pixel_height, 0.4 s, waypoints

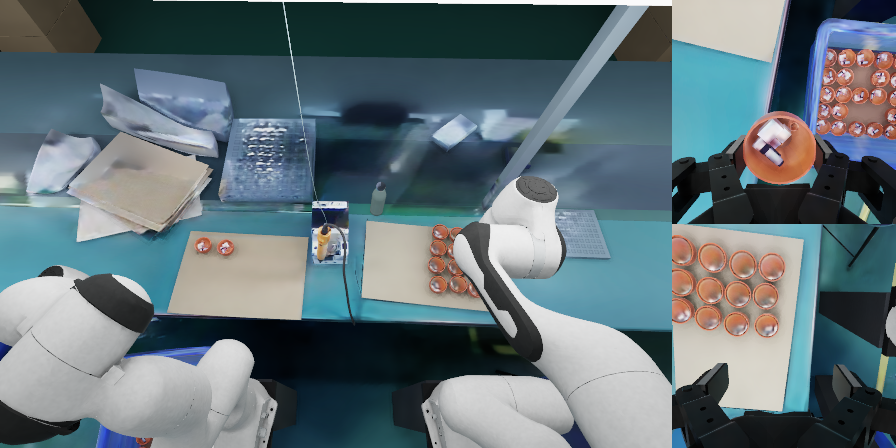R 342 837 335, -2 100 -2, -1 -2 -100, 85. L -625 1044 258, 0 100 3, 17 3 -99, 51. Camera 1141, 0 88 47, 100 0 0

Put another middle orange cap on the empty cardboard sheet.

L180282120497524500460
